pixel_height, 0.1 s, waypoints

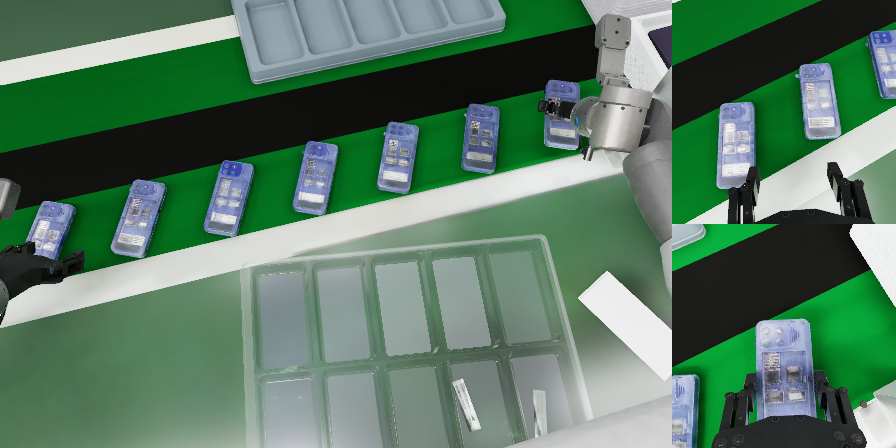R 381 834 589, 10 78 61, 99 1 -17, 55. L -387 770 307, 11 76 65, 98 0 -17, 65. Camera 886, 0 91 41, 100 0 0

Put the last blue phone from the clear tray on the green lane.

R568108045500500500490 L053253116500498500501
